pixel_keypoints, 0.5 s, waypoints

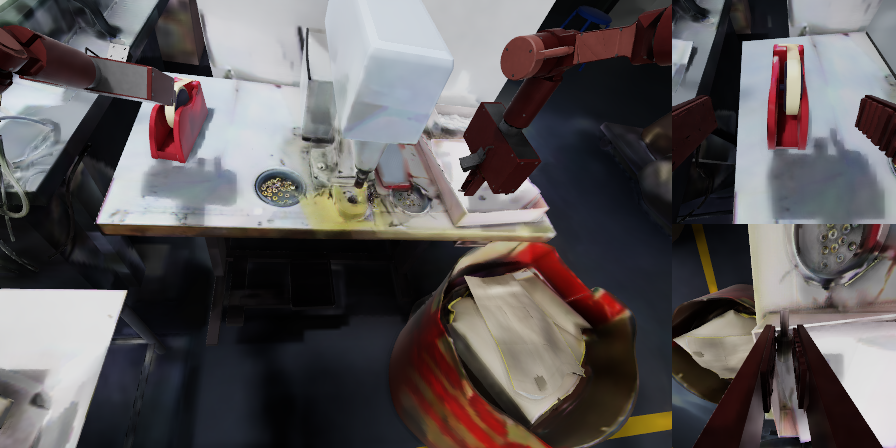R 292 -79 699, -11 57 81, -13 -82 56, 10. L -347 -239 573, -12 -25 96, 98 12 15, 92. Base. Head -17 55. Camera 568, 19 -57 -80

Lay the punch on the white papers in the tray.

R681374595656440584655430578 L269283500343311501273293500 E501500
